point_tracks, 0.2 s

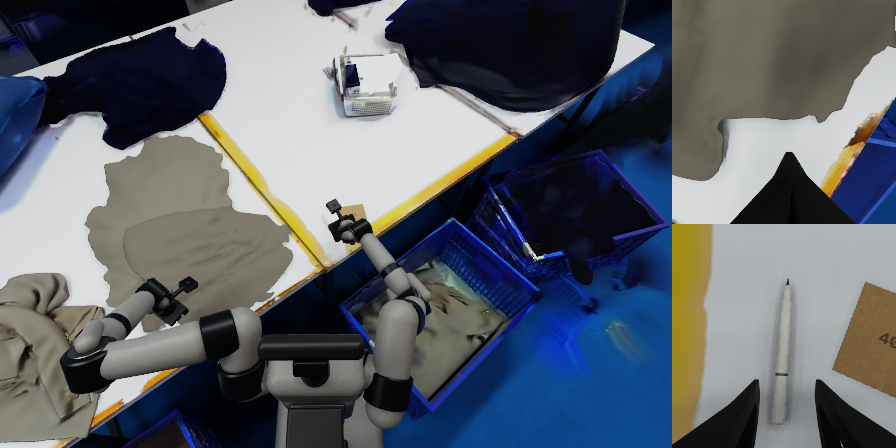R 0 13 1388, -34 -2 94, 83 -48 29, 35. L -500 296 1157, 2 55 83, 83 46 -32, 0. Camera 1220, -1 -55 -83
0: (347.7, 228.3, 1.276)
1: (329.9, 230.9, 1.380)
2: (342.0, 223.9, 1.396)
10: (162.4, 303.6, 1.057)
11: (180.3, 319.3, 1.154)
12: (175.9, 315.9, 1.160)

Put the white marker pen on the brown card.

0: (346.9, 228.5, 1.276)
1: (329.0, 231.1, 1.381)
2: (341.4, 224.3, 1.397)
